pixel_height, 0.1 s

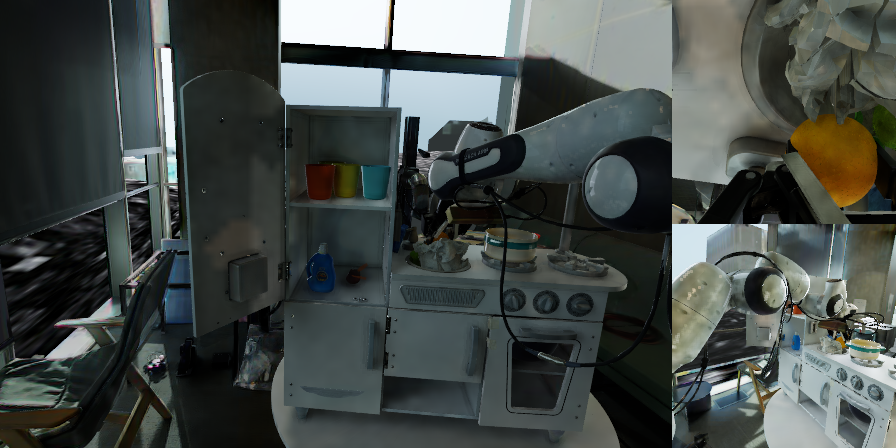R 286 273 1016, -10 88 46, -98 -1 -20, 53. Camera 313, 1 22 98, 100 -3 0

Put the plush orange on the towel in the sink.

R439242040500500500516
